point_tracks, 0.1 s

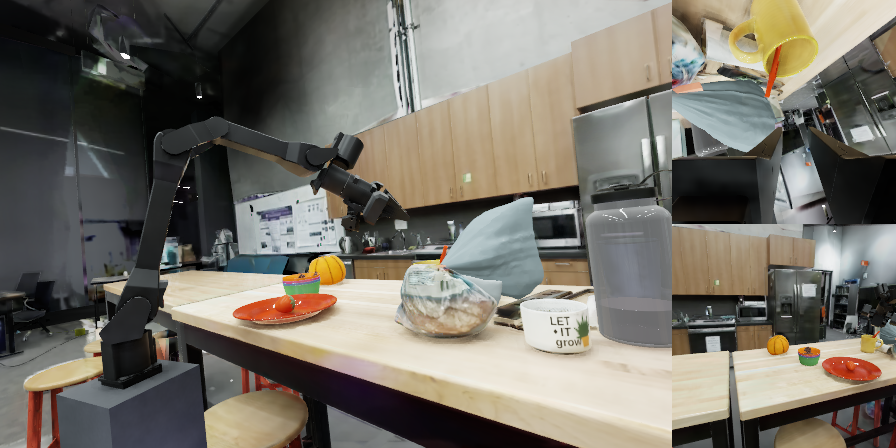R 149 -20 717, 89 45 6, 8 -27 96, 23. Camera 191, -11 -99 3
0: (355.2, 190.0, 0.711)
1: (404.9, 217.5, 0.697)
2: (402.5, 212.7, 0.738)

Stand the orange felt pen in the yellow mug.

done
